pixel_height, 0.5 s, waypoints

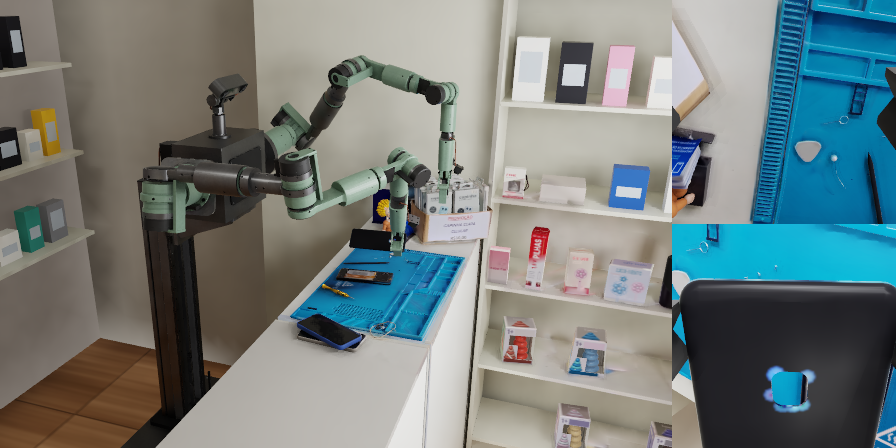R 181 680 1708, 8 87 48, -18 49 -85, 72. L 336 614 1912, 0 100 -1, -24 -1 -97, 73. Camera 804, 0 34 94, 100 0 0

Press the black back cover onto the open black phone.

R383271027444502509494 L444199190500500500503
